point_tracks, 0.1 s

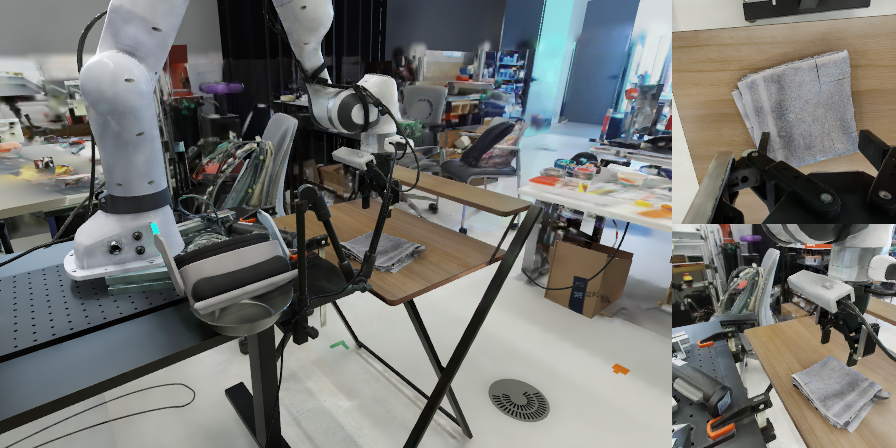R 107 -29 1089, 1 93 36, -56 -30 78, 88. Camera 493, 0 -93 -36
0: (377.4, 169.1, 1.046)
1: (389.5, 218.9, 1.047)
2: (363.8, 207.7, 1.131)

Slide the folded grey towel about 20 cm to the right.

0: (377.3, 168.8, 1.045)
1: (389.2, 218.7, 1.047)
2: (363.6, 207.5, 1.131)
